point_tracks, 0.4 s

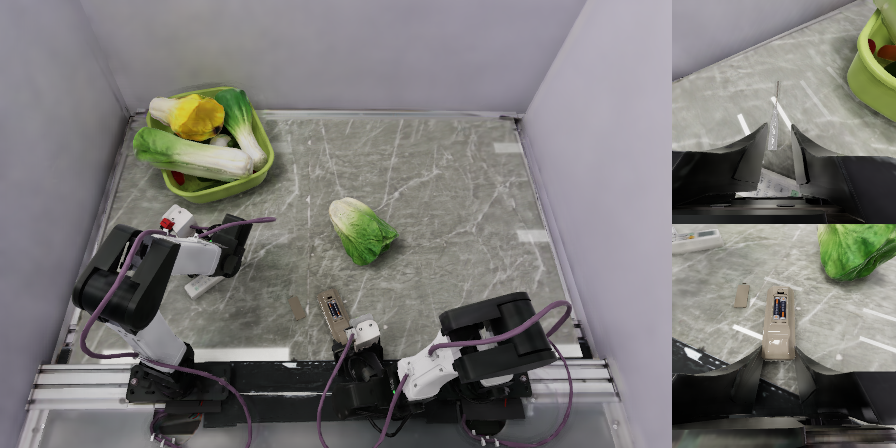R 22 247 961, -39 -59 71, 92 -33 23, 49. L -357 66 1028, -82 -20 53, 49 -73 48, 38. Camera 969, 3 -51 -86
0: (371.0, 385.1, 0.876)
1: (331.7, 344.6, 0.954)
2: (360.8, 332.1, 0.969)
10: (216.9, 265.5, 0.964)
11: (189.7, 243.3, 1.042)
12: (173.3, 262.4, 1.014)

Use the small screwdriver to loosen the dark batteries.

0: (370.9, 385.1, 0.876)
1: (333.9, 343.6, 0.955)
2: (358.5, 333.1, 0.968)
10: (215.7, 275.7, 0.963)
11: (190.8, 251.2, 1.044)
12: (173.5, 270.1, 1.017)
